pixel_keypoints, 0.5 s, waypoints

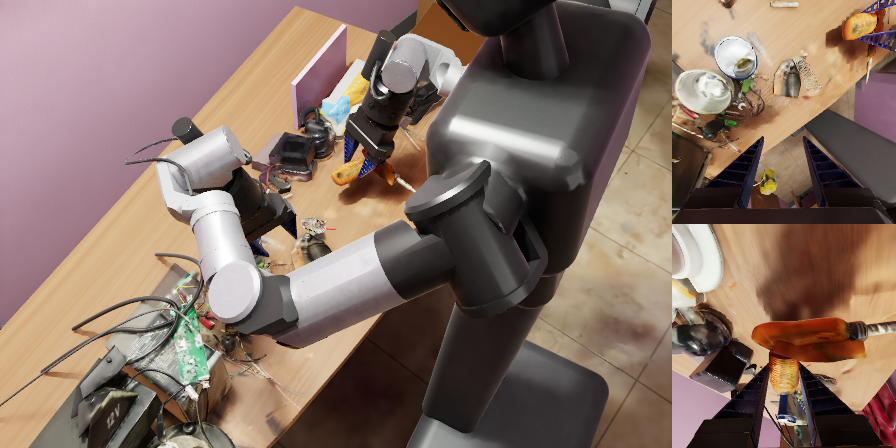R 40 -120 1457, -28 62 73, 63 70 -35, 41. L -103 36 1228, 34 41 84, 84 -53 -8, 59. Camera 1218, 0 -56 -83

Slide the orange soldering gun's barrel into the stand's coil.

R550363438520433418529440433 L414487500463511500425547500
